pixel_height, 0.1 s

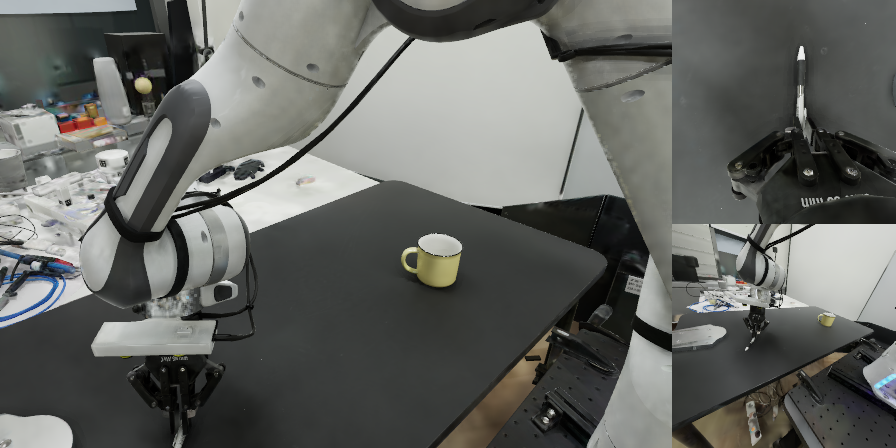R -220 542 419, 1 94 -34, -100 0 -5, 13. Camera 559, 0 47 88, 100 0 0

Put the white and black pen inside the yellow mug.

R181414034500500500487
